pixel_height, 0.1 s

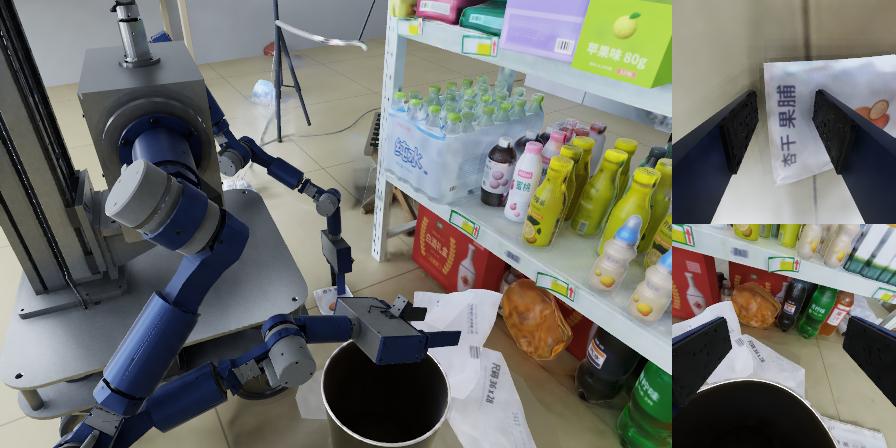R 181 616 575, 87 34 35, 45 -27 -85, 86. L 8 978 1076, 6 98 -19, 33 -20 -92, 42. Camera 998, 0 56 83, 100 0 0

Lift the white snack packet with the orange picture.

R436326382500500500500 L339288016500500500499
